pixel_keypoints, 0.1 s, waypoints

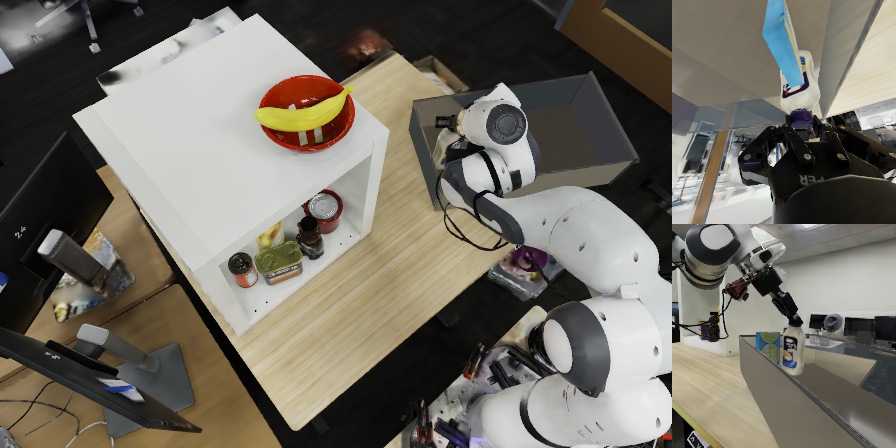R 295 -250 1156, -1 -22 97, -100 -1 -1, 42. Camera 1078, 1 -45 -89

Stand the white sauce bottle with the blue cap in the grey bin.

R633349500624348500615348500
